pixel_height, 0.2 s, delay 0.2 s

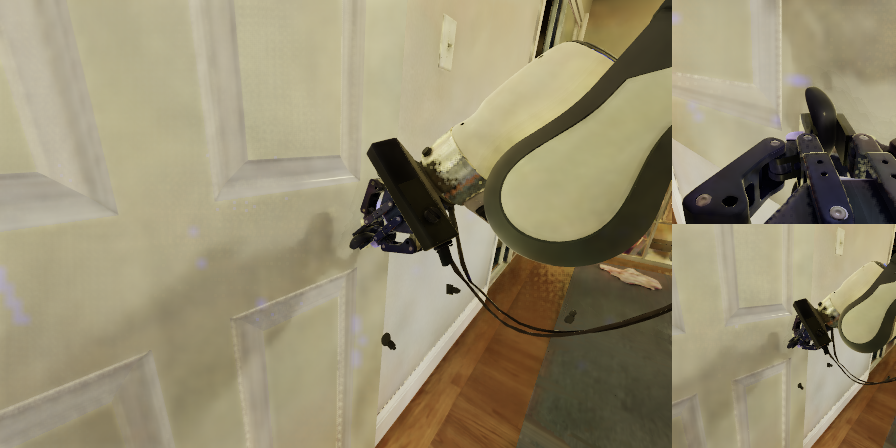R 49 172 450, -55 68 48, -44 -73 53, 19. Camera 314, 0 31 95, 100 0 0

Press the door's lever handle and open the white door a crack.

R370241141495501501481
